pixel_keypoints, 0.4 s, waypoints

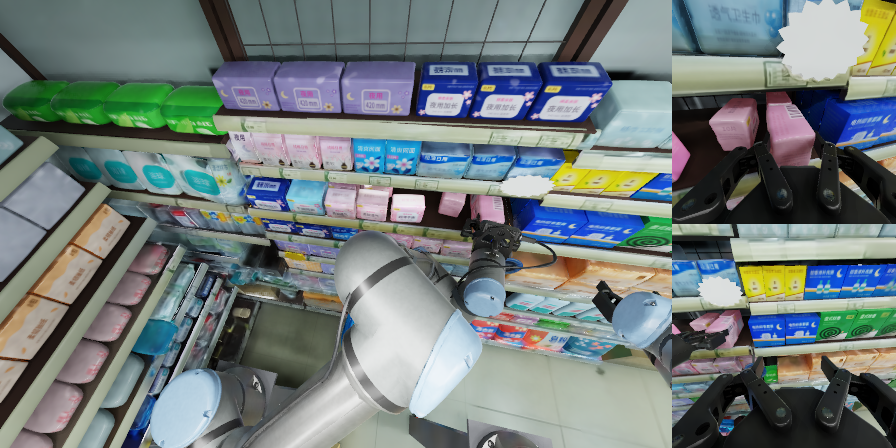R 625 140 577, 30 -51 81, 95 19 -24, 87. L 451 -11 777, 45 -57 69, 89 29 -34, 64. Camera 764, -10 -55 -83

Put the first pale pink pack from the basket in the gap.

R825665501756586502819605500 L651529508662495517645488499
